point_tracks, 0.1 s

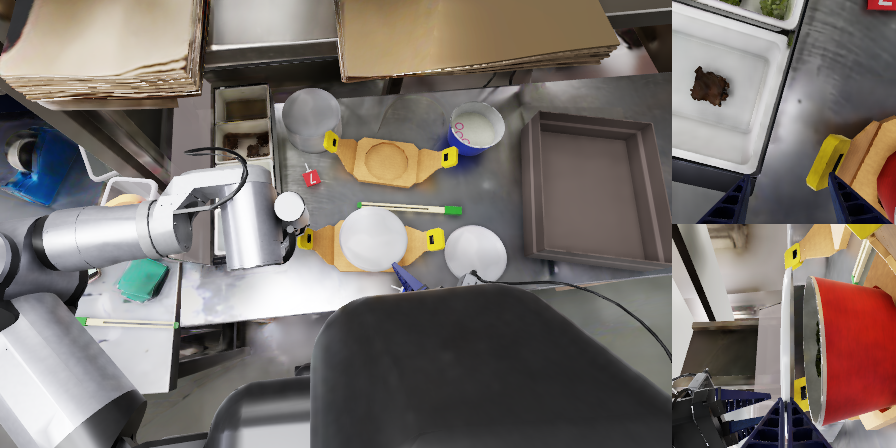R 127 89 686, -58 -77 26, -1 32 95, 4. L -109 21 673, -3 6 100, 91 -41 6, 52. Camera 819, 0 -30 -95
0: (433.8, 314.5, 0.655)
1: (397.5, 265.2, 0.674)
2: (395.4, 267.4, 0.697)
10: (274.0, 232.1, 0.553)
11: (299.1, 227.2, 0.675)
12: (267.2, 241.6, 0.671)

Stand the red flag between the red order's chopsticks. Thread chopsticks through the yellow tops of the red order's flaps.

0: (431.5, 313.3, 0.656)
1: (395.1, 264.3, 0.677)
2: (393.5, 266.2, 0.696)
10: (260.5, 233.0, 0.554)
11: (288.5, 227.1, 0.675)
12: (256.6, 242.9, 0.671)
